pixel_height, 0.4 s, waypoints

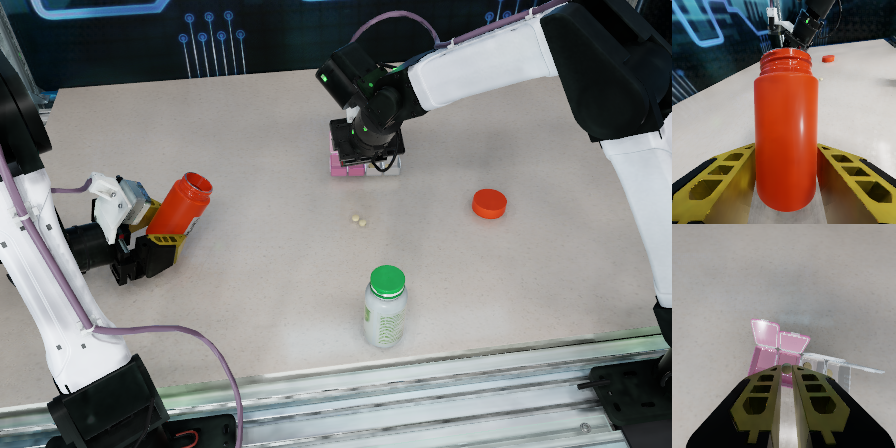R 31 577 747, -14 79 60, 97 0 23, 9. L -231 568 573, 77 26 58, 56 17 -81, 52. Camera 620, 0 70 71, 100 1 0

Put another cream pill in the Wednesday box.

R358156039500499500515 L170227052500500500484
